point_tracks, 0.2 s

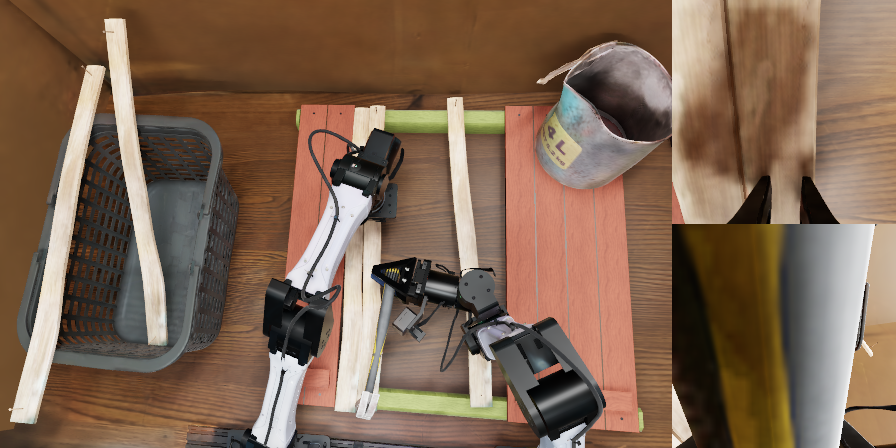R 77 90 1003, -95 -23 21, -11 -37 -92, 36. L 75 -28 1108, 13 18 97, 99 4 -14, 13. Camera 1128, -13 -26 -96
0: (443.2, 289.8, 0.979)
1: (378.8, 277.2, 1.029)
2: (377.7, 268.4, 0.978)
10: (368.4, 196.5, 0.991)
11: (381.1, 210.5, 1.106)
12: (364.8, 209.9, 1.110)

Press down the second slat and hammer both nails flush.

0: (443.4, 289.2, 0.979)
1: (378.6, 273.8, 1.012)
2: (378.3, 270.6, 0.994)
10: (368.5, 197.0, 1.002)
11: (380.4, 210.6, 1.117)
12: (364.6, 210.0, 1.122)
